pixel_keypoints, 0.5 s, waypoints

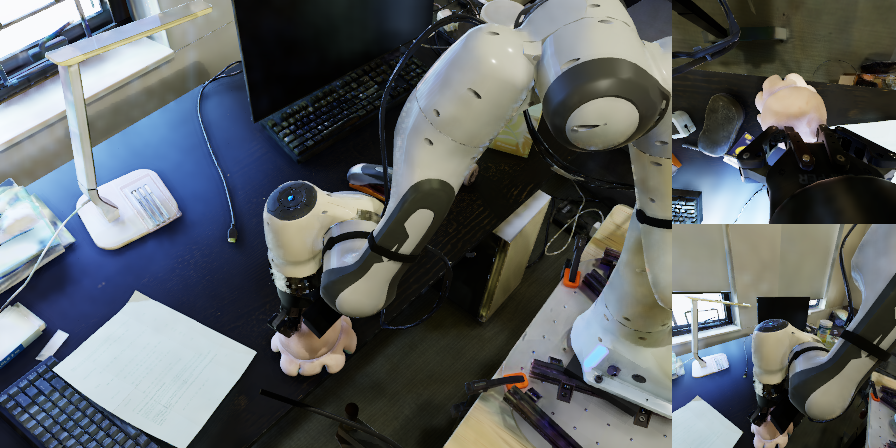R -56 177 1189, 2 61 79, -66 60 -45, 35. Camera 1135, -1 -61 -79

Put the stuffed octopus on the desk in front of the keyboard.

R464590490473639485465651498
